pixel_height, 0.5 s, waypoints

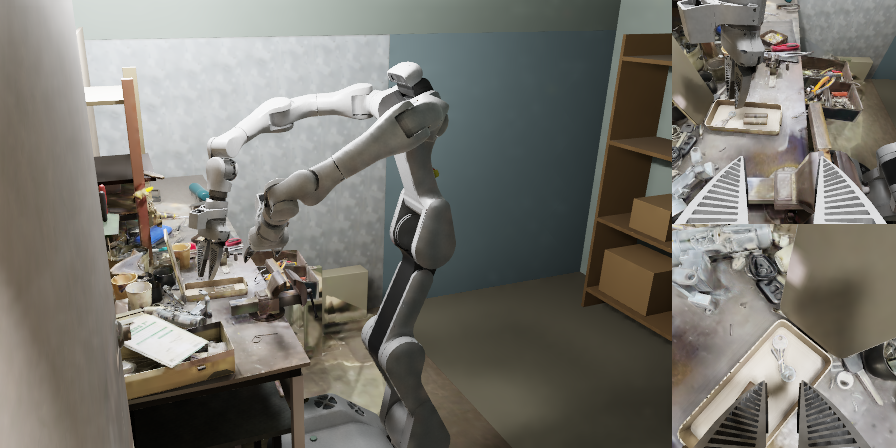R -409 803 1738, -16 96 -24, -84 -1 54, 33. L -214 670 1572, -25 72 65, 93 0 37, 75. Base. Camera 863, 0 34 94, 100 0 0

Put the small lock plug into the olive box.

R233242097520485488501 L260256193500500500501 B500500500
